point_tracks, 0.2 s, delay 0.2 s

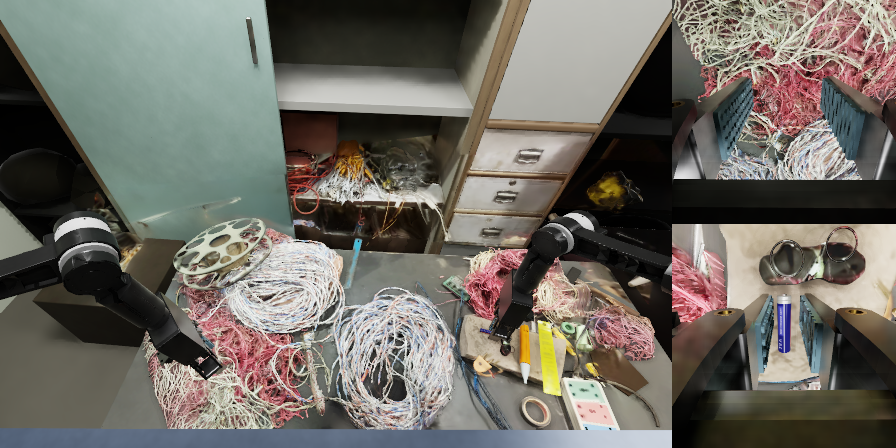R 412 279 829, 6 71 70, -36 67 -64, 18. L -252 274 657, 13 62 78, -64 -55 54, 49. Base. Camera 836, 0 -71 -70
0: (509.6, 307.6, 0.745)
1: (495.2, 325.3, 0.841)
2: (494.5, 338.5, 0.817)
10: (184.5, 337.2, 0.564)
11: (206.3, 344.7, 0.676)
12: (220.8, 370.5, 0.639)
base: (0.000, 0.000, 0.000)

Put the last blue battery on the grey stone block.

0: (513.3, 302.5, 0.729)
1: (498.4, 316.5, 0.835)
2: (497.4, 339.5, 0.793)
10: (184.6, 337.2, 0.564)
11: (206.2, 344.4, 0.676)
12: (221.0, 370.9, 0.638)
